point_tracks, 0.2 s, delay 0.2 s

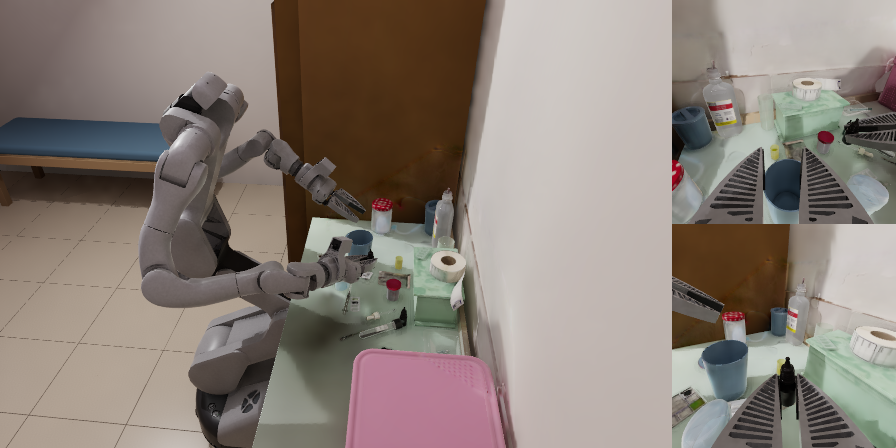R 106 112 1567, 61 -9 79, 77 29 -56, 20. L 72 -33 1682, 80 60 -1, -40 51 -76, 48. Camera 1122, 0 -83 -56
0: (347.5, 266.3, 1.472)
1: (365.2, 258.0, 1.578)
2: (375.7, 262.3, 1.555)
10: (328.8, 192.3, 1.684)
11: (353.8, 219.3, 1.656)
12: (361.3, 209.1, 1.708)

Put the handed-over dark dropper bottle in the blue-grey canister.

0: (353.2, 261.1, 1.488)
1: (371.2, 253.8, 1.592)
2: (378.8, 256.5, 1.576)
10: (331.6, 198.0, 1.647)
11: (355.8, 226.2, 1.617)
12: (364.0, 217.3, 1.660)
